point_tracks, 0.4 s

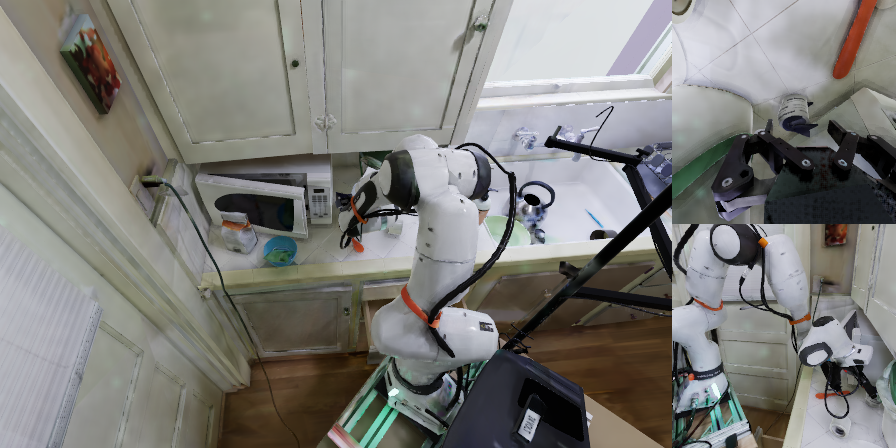R 60 -87 1330, -20 10 98, -93 29 -22, 88. Camera 1051, 0 -63 -78
0: (359.8, 196.3, 1.213)
1: (364.3, 197.9, 1.342)
2: (338.6, 205.6, 1.318)

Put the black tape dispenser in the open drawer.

0: (358.1, 198.3, 1.238)
1: (362.1, 198.2, 1.367)
2: (336.7, 205.2, 1.343)
